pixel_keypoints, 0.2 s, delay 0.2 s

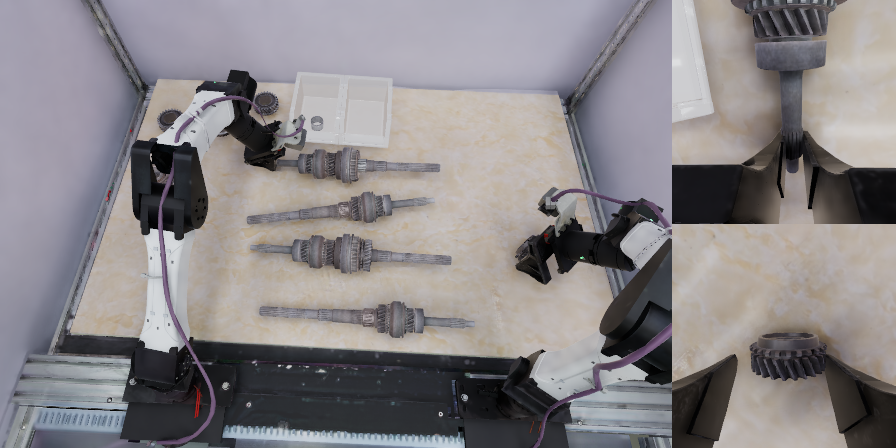R 414 59 871, -50 -11 86, 74 -57 36, 86. L -149 -147 997, 54 36 76, -9 92 -37, 17. Camera 840, 0 -46 -89

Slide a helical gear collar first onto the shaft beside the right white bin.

R756567516681561502710510498 L404370497440414500441403494
